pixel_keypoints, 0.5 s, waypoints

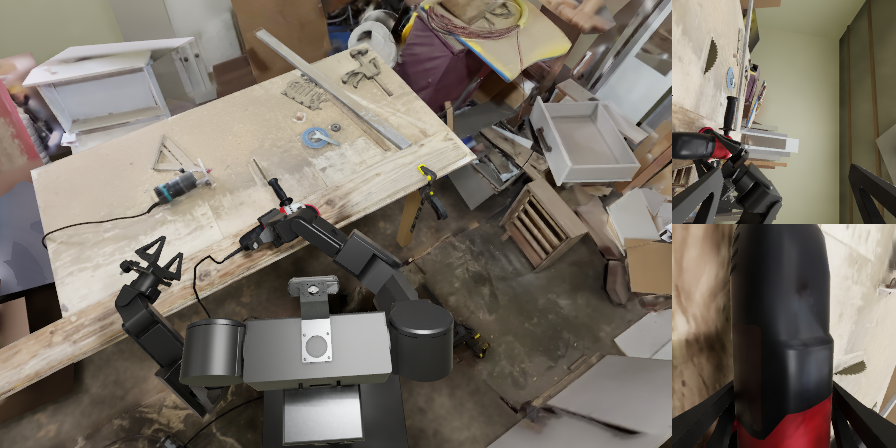R -216 13 1297, -44 0 90, -49 -84 -24, 64. L -452 67 1090, 39 -81 44, -17 -53 -83, 91. Camera 1214, -2 -49 -87

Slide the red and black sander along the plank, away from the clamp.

R447512512441521509433504518 L310594500326522503345549497
